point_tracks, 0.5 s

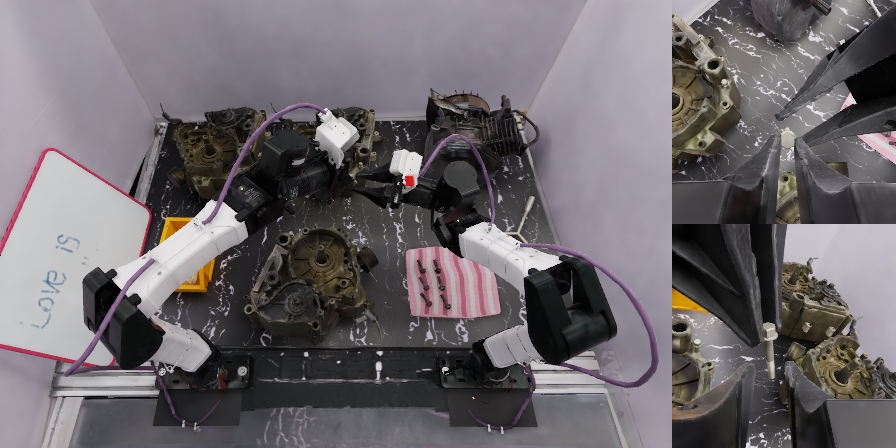R 50 -88 844, -96 -26 8, 27 -95 14, 24. L 22 -94 816, 71 -33 62, 65 65 -39, 9. Camera 949, 0 -51 -86
0: (417.7, 196.1, 0.834)
1: (357.7, 191.4, 0.840)
2: (363.3, 171.2, 0.847)
10: (301.1, 193.8, 0.742)
11: (352.1, 181.0, 0.810)
12: (342.4, 172.1, 0.822)

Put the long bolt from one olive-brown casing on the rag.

0: (414.9, 193.2, 0.833)
1: (354.8, 188.6, 0.839)
2: (360.4, 168.4, 0.845)
10: (301.1, 194.0, 0.742)
11: (350.5, 179.7, 0.813)
12: (343.9, 173.6, 0.821)
